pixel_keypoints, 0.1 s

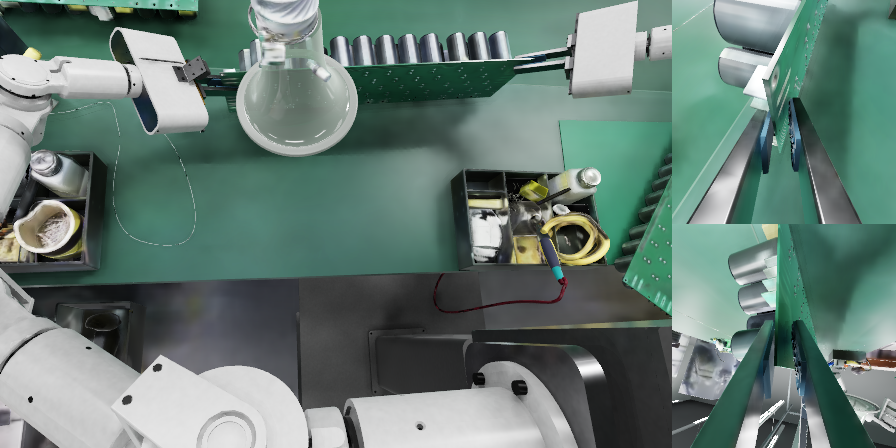R 363 -312 810, -82 -6 57, -18 97 -16, 11. L -191 -248 747, 59 -22 78, 41 91 -6, 10. Camera 809, 15 -25 -96

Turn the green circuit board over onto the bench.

R756244494685259497684272497 L332294491396307490392293491
